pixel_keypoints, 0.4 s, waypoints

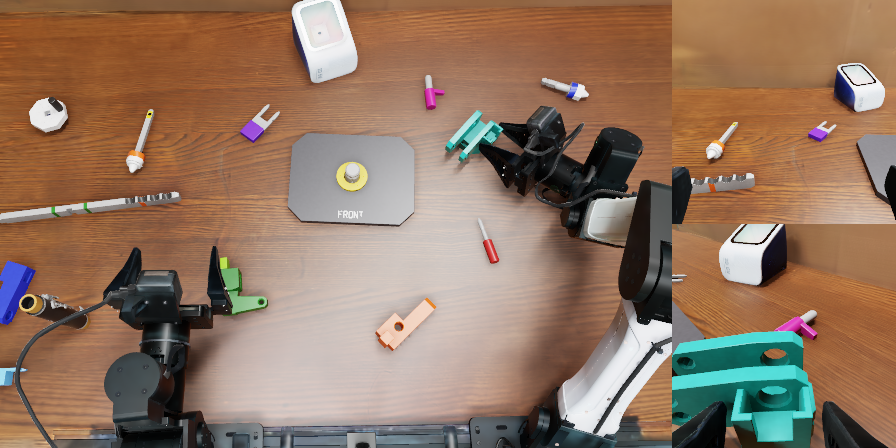R 262 -139 930, -71 -53 45, 68 -69 26, 48. L -209 43 741, -1 -92 40, 100 -1 1, 98. Camera 896, 0 -31 -95

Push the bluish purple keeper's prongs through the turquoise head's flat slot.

R744427467659397468691348475 L331686500386548500296550500
